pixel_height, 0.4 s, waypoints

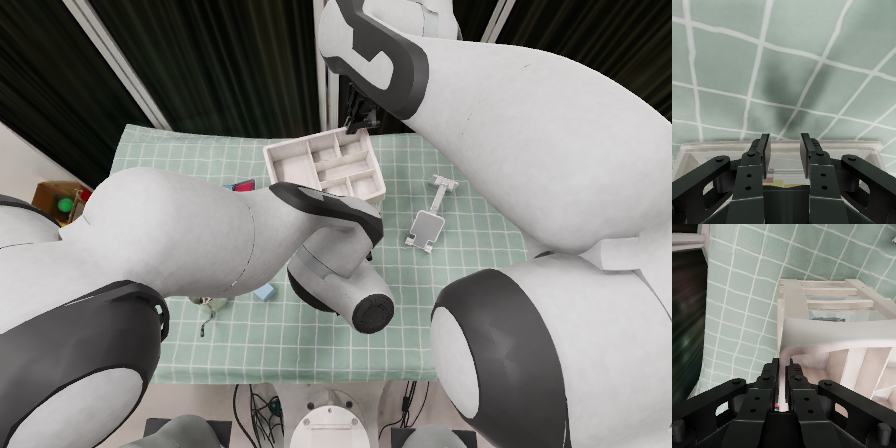R 37 602 462, -26 96 -8, 28 0 -96, 5. L 9 818 260, -16 81 56, -96 0 -28, 27. Camera 848, 1 93 38, 100 -1 0

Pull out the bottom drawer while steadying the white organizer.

R352125247500500500496 L337252034500500500501
